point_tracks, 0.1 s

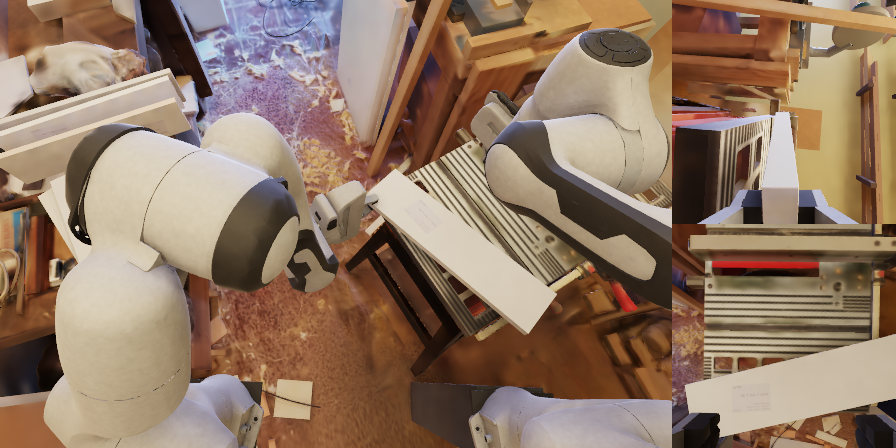R 290 -78 662, 1 38 93, 52 79 -33, 77. L 83 -49 891, 87 -42 26, 3 -47 -88, 15. Camera 852, 0 -37 -93
0: (539.5, 137.1, 0.551)
1: (487.6, 157.2, 0.678)
2: (524.9, 200.0, 0.646)
10: (326.6, 224.9, 0.860)
11: (373.2, 198.7, 0.875)
12: (371.4, 206.7, 0.906)

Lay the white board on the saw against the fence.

0: (539.5, 137.2, 0.551)
1: (487.4, 157.0, 0.678)
2: (525.2, 200.3, 0.646)
10: (326.6, 222.0, 0.864)
11: (372.6, 197.9, 0.887)
12: (371.6, 202.4, 0.904)
